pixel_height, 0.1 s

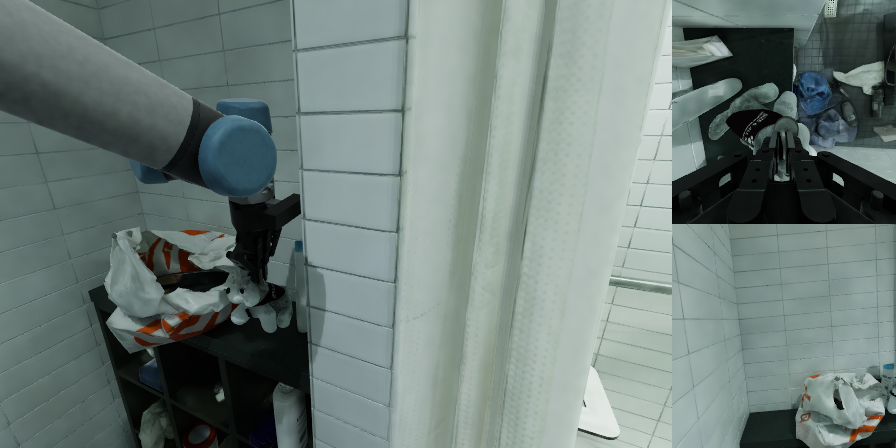R -149 271 530, -5 99 15, -43 11 -90, 6. Camera 472, -1 32 95, 100 2 0

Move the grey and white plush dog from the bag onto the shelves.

R258288161499500500494
